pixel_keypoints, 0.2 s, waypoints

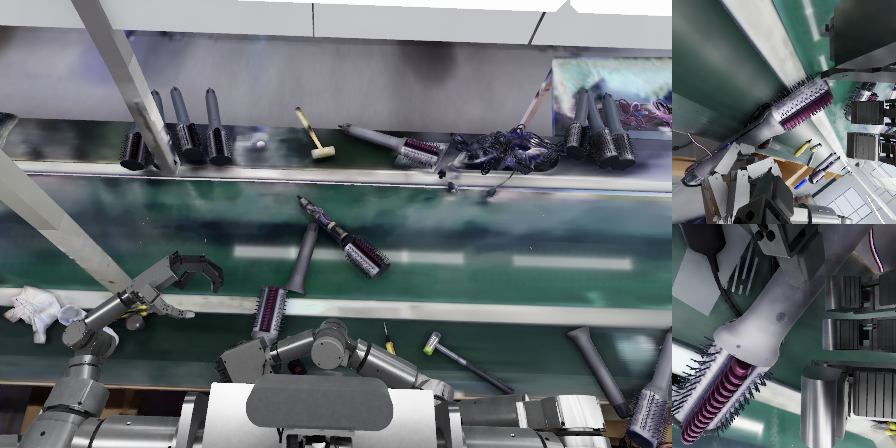R -216 364 1118, 7 18 98, 99 13 -9, 12, tips -60 -80 124, -61 -96 121, -37 -113 121, -6 -90 65. L -333 186 1075, 64 74 21, 57 -64 52, 66, tips -58 75 134, -70 147 128, -49 175 130, -11 105 32. Camera 1227, 2 -48 -87

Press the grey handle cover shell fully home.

R403722504408710504425714503t501504505i499497503m499497503r500500500 L331560500379592502352634498t500500500i500499500m500499500r500500500
